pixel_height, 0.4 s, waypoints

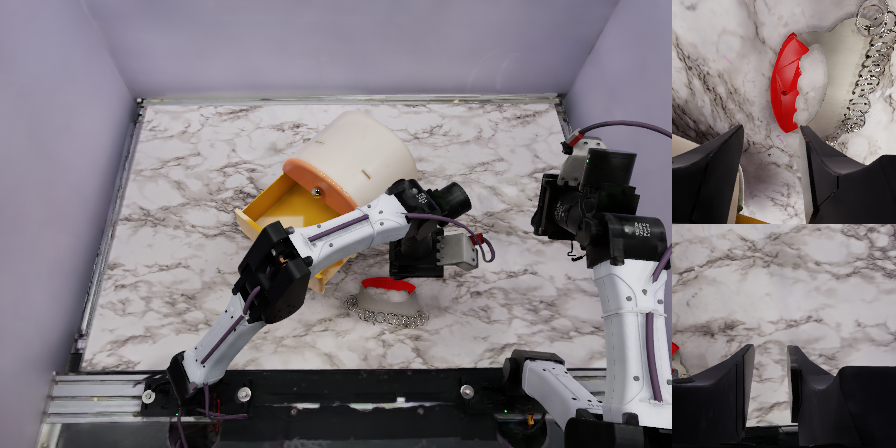R 363 716 417, 4 72 69, 100 0 -6, 26. L 131 882 402, 20 98 0, -9 2 -100, 44. Camera 965, 0 87 49, 100 0 0

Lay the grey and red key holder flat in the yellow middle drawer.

R545218249500501500501 L399271073499504508501
